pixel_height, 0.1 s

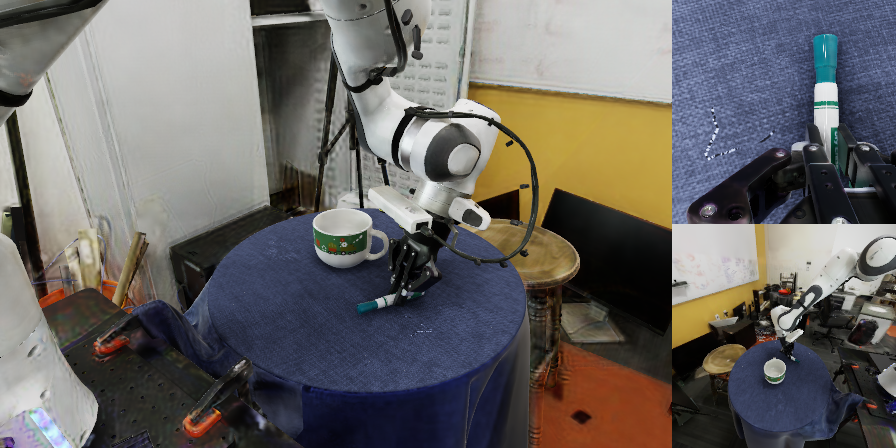R 95 486 663, -36 92 -15, -40 -1 92, 17. Camera 501, -1 46 89, 100 3 0

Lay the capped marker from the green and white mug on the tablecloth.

R397296015500500500488
